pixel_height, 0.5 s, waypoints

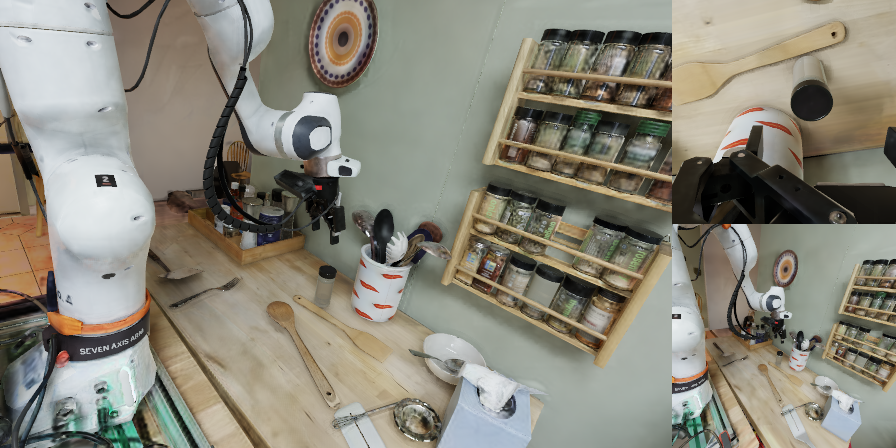R 37 358 796, 19 98 5, -54 6 84, 88. Camera 570, 7 37 93, 98 -18 0

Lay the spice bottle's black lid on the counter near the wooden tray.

R328258150506498502500
